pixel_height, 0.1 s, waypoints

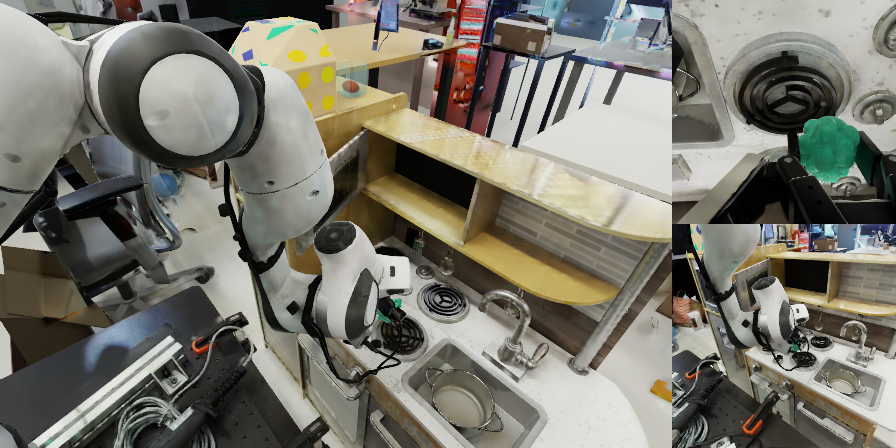R 115 666 545, 34 89 30, -63 -2 78, 45. Camera 761, 0 61 79, 100 0 0

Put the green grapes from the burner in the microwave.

R391281195507501499460
